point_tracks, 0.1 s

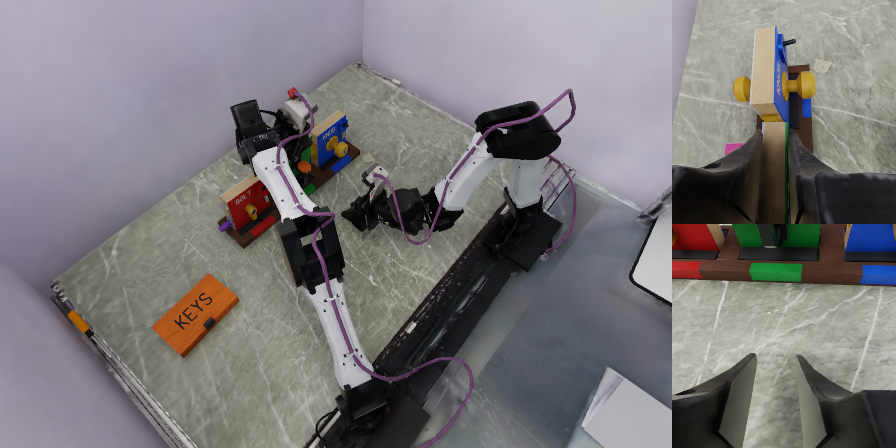R 34 -40 1071, -80 -34 49, 58 -63 51, 36. L -74 -211 1036, 60 -42 68, 72 66 -24, 20. Camera 939, 0 -54 -84
0: (390.4, 224.5, 1.012)
1: (342.9, 215.1, 1.057)
2: (355.5, 201.6, 1.085)
10: (270.8, 152.6, 0.954)
11: (311.4, 142.6, 1.031)
12: (299.9, 132.7, 1.040)

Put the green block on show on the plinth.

0: (390.4, 224.6, 1.012)
1: (342.9, 215.0, 1.057)
2: (355.5, 201.6, 1.085)
10: (269.0, 151.9, 0.955)
11: (307.3, 139.8, 1.033)
12: (301.5, 135.0, 1.039)
